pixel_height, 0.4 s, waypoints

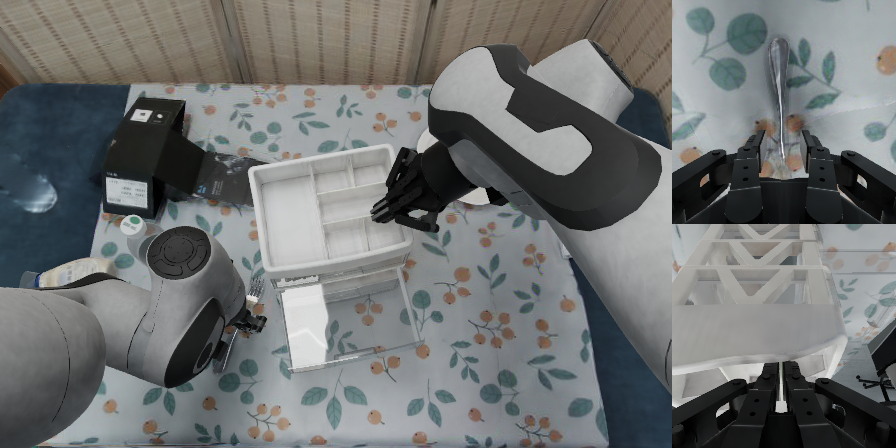R 64 634 292, -60 79 -10, 19 2 -98, 3. L -178 838 180, 0 100 -2, -92 1 39, 31. Camera 864, -1 92 39, 100 1 0

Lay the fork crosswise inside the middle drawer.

R386216224499500498497 L239320019502499499499
